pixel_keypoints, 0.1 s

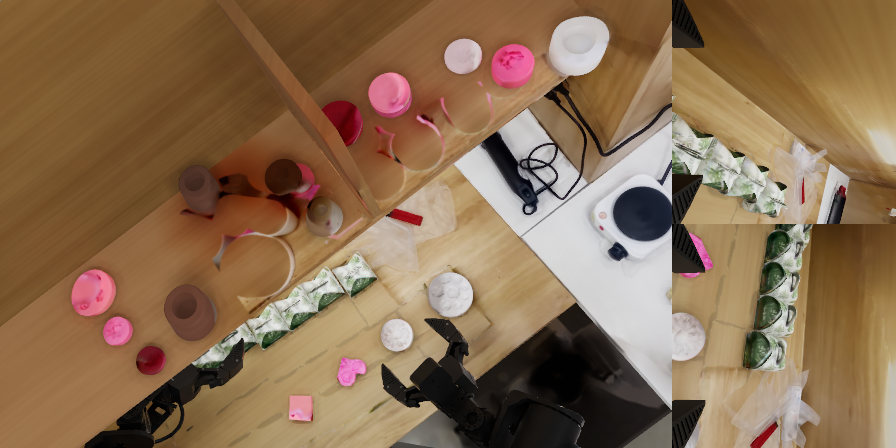R 123 216 1178, -44 -36 82, 69 -72 5, 108. L -220 196 1248, 48 -58 66, 88 38 -30, 108. Camera 1309, -21 -25 -94

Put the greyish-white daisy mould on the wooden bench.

R603728496543710496588638496
